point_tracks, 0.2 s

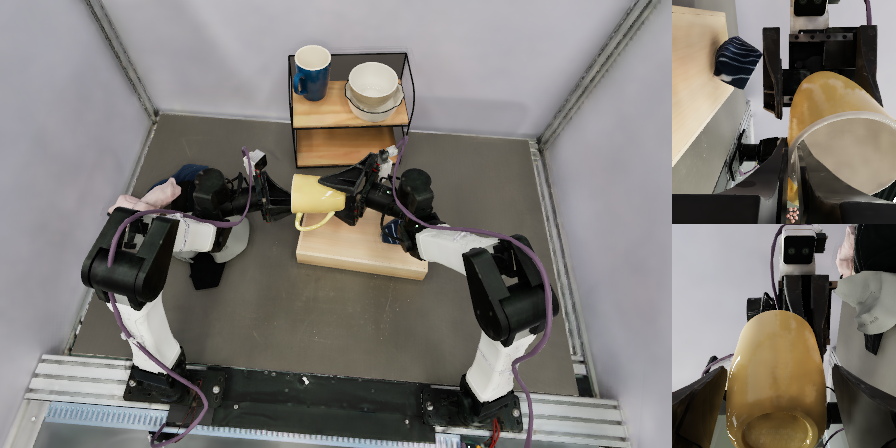R -20 -69 837, -90 -39 21, -1 50 86, 87. L -76 -47 862, 96 -22 15, 2 -50 -86, 7. Camera 921, 2 -48 -88
0: (379.6, 212.9, 0.811)
1: (326.2, 175.4, 0.791)
2: (326.7, 204.9, 0.883)
10: (244.5, 214.4, 0.844)
11: (300.0, 198.7, 0.850)
12: (300.7, 205.7, 0.874)

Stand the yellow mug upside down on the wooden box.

0: (379.7, 212.9, 0.811)
1: (326.2, 175.5, 0.790)
2: (326.9, 204.7, 0.883)
10: (244.5, 214.3, 0.844)
11: (300.1, 199.7, 0.853)
12: (300.6, 204.8, 0.871)
